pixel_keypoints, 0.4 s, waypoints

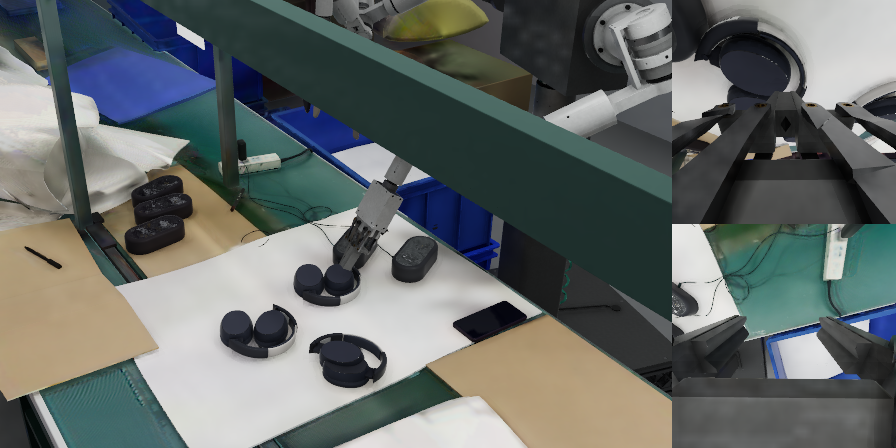R -44 -381 2410, -5 88 48, -30 -47 83, 74. L 28 92 2008, -47 86 21, 41 43 -80, 0. Camera 1188, 0 -86 -50

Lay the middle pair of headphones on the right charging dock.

R486244500490313500480296500 L526504490506570498505564498
